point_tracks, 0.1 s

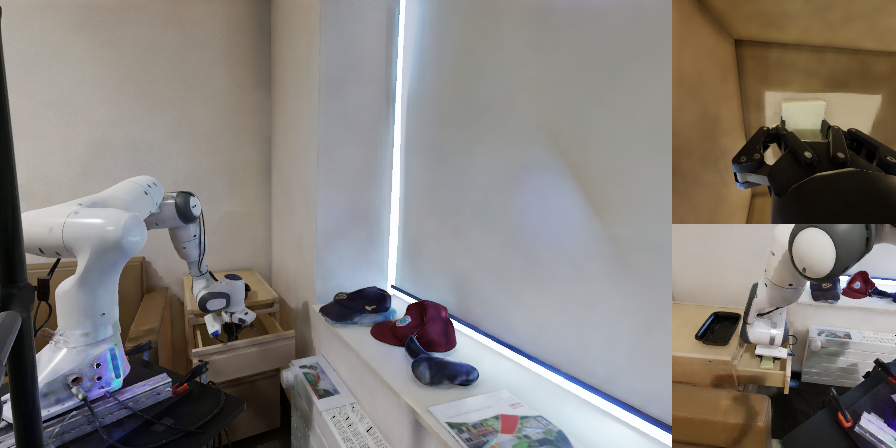R -426 541 1357, -8 97 23, -45 -24 86, 58. Camera 543, 2 -99 -13
0: (232.8, 329.1, 1.330)
1: (234.4, 360.9, 1.324)
2: (231.0, 349.9, 1.391)

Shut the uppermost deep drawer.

0: (232.4, 329.1, 1.328)
1: (234.5, 362.2, 1.314)
2: (230.3, 348.8, 1.396)
